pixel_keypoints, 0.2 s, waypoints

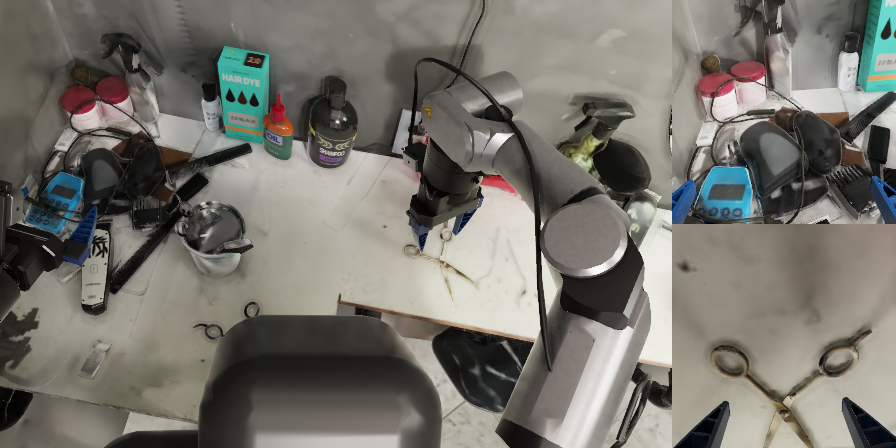R 174 23 958, -2 62 78, 87 -38 32, 67. L -404 -28 825, 19 -67 72, 97 26 -1, 101. Camera 863, 10 -50 -86

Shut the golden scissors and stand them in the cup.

R610449513576535511620504511
